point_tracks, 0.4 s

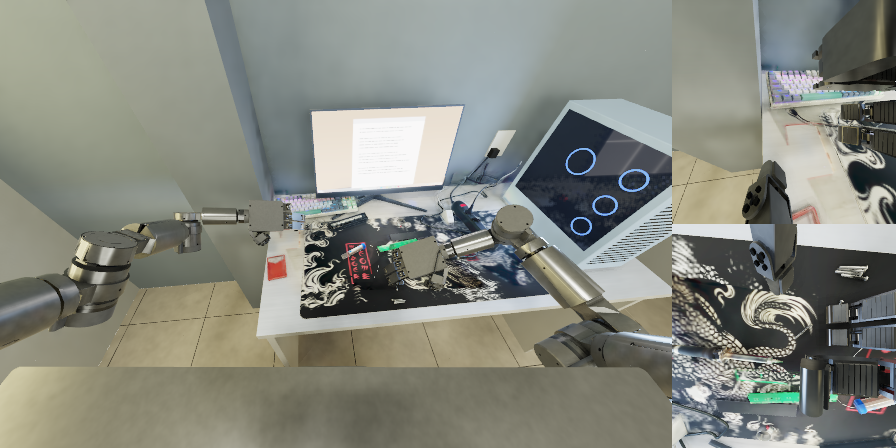R 247 175 730, 28 59 76, 88 17 -45, 59, tips -60 -58 142, -74 -124 140, -51 -145 140, -6 -90 64. L -203 18 824, -23 34 91, 82 -43 37, 89, tips -60 65 141, -78 163 130, -56 190 129, -11 105 32. Base. Camera 686, 1 -69 -72
0: (412.6, 261.5, 0.638)
1: (401.1, 275.6, 0.747)
2: (426.5, 282.5, 0.712)
3: (-0.060, -0.058, 0.142)
4: (-0.074, -0.124, 0.140)
5: (-0.051, -0.145, 0.140)
6: (-0.006, -0.090, 0.064)
10: (280.1, 216.4, 0.715)
11: (293.3, 222.4, 0.845)
12: (265.7, 235.6, 0.804)
13: (-0.060, 0.065, 0.141)
14: (-0.078, 0.163, 0.130)
15: (-0.056, 0.190, 0.129)
16: (-0.011, 0.105, 0.032)
base: (0.000, 0.000, 0.000)

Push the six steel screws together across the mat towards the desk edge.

0: (412.0, 262.6, 0.637)
1: (399.7, 276.8, 0.746)
2: (426.0, 283.3, 0.711)
5: (-0.051, -0.144, 0.139)
10: (280.0, 216.4, 0.715)
11: (293.5, 222.3, 0.845)
12: (265.5, 235.7, 0.804)
13: (-0.060, 0.065, 0.140)
base: (0.000, 0.000, 0.001)
